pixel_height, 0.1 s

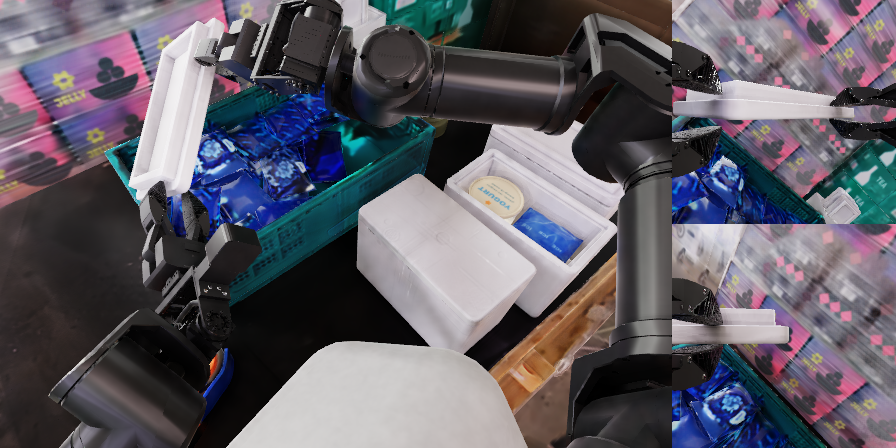R -192 372 594, -65 46 61, 68 70 21, 19. L -243 475 426, -31 1 95, 69 69 22, 32. Camera 804, 0 79 61, 100 0 0

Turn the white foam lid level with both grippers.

R211064431500500500493 L172190328500500500486
